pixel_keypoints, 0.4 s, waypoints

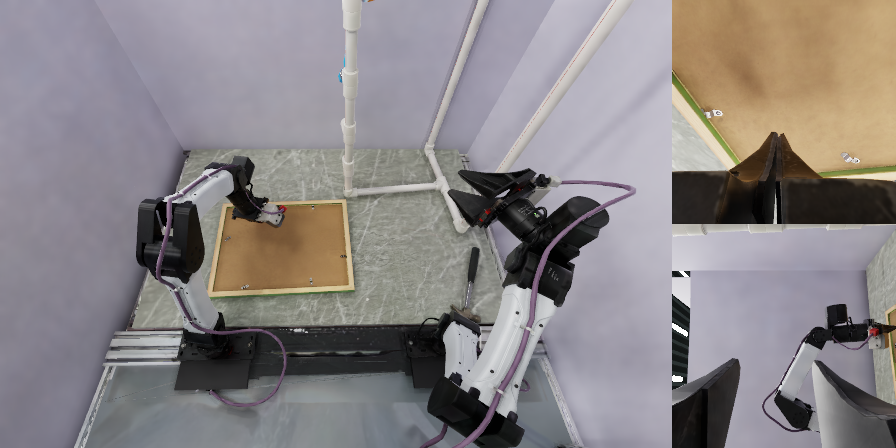R 247 -79 561, -52 -73 44, -2 53 85, 52. L -274 -15 928, 18 46 87, -28 87 -40, 0. Camera 855, 2 -52 -86

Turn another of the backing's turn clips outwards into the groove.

R673508500634420495617458504 L395464488413497489416489489
